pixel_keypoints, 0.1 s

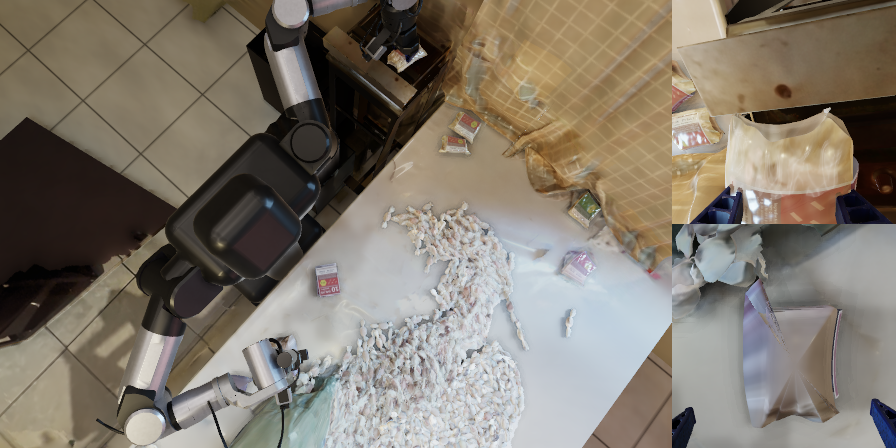R -155 395 1255, 5 29 96, -98 20 -1, 97. L 189 -481 1232, 14 29 95, -60 -73 32, 47. Camera 1411, 0 -20 -98

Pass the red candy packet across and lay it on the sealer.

R439700520467694519425707517 L567183508563220503568227517
